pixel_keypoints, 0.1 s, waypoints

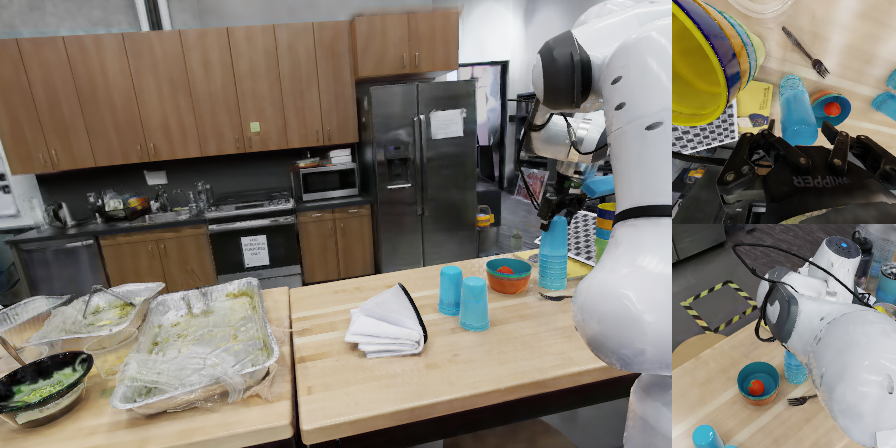R 617 10 991, 0 87 49, -92 19 -34, 84. Camera 506, -10 -96 -26

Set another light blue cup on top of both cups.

R731447501725502494708509507
